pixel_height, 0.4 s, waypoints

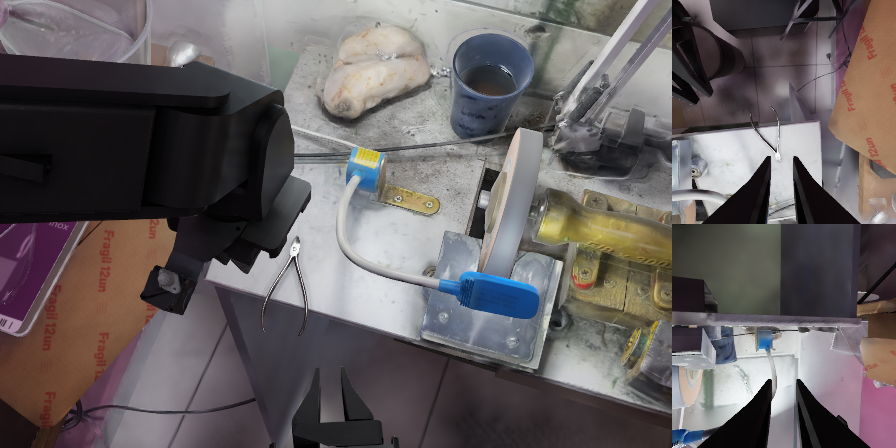R -5 673 185, -5 34 94, -100 0 -5, 19. L -81 584 267, -5 99 -12, -91 0 40, 16. Camera 723, 0 89 45, 100 0 0

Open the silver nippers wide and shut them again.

done
